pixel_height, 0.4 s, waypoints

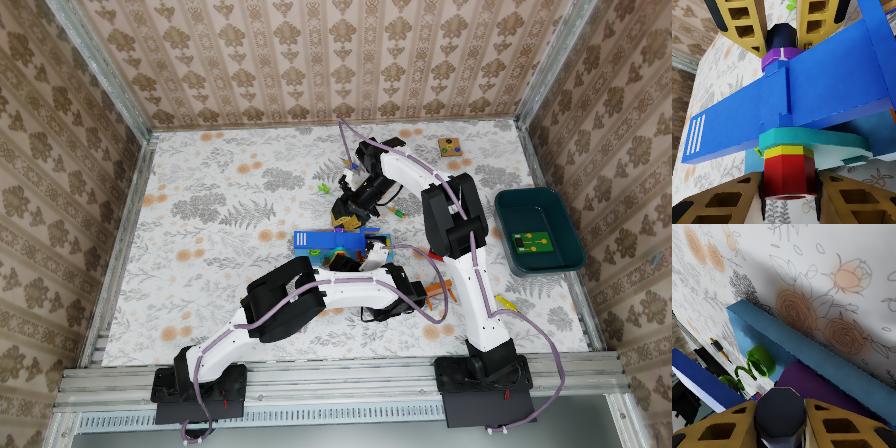R -13 874 496, -65 67 -37, 71 70 3, 21. L -9 875 395, -46 43 78, 69 73 1, 25. Camera 939, -2 87 49, 100 2 0

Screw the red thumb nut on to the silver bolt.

R339224065500500500497 L342261065499500500514
